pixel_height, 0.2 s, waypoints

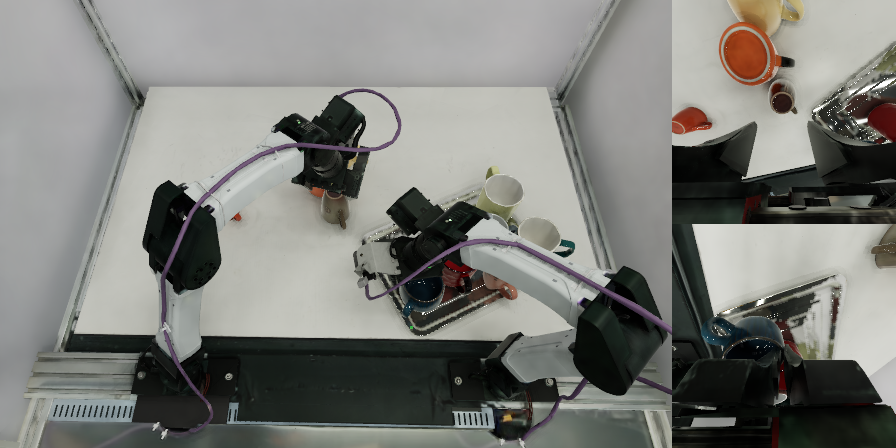R 143 849 376, -25 96 14, -18 -19 97, 7. L -24 809 544, 14 90 42, 96 -2 -29, 83. Camera 940, -2 87 49, 100 2 0

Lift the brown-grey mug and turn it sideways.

R418271090499500500493 L331189125500501504499
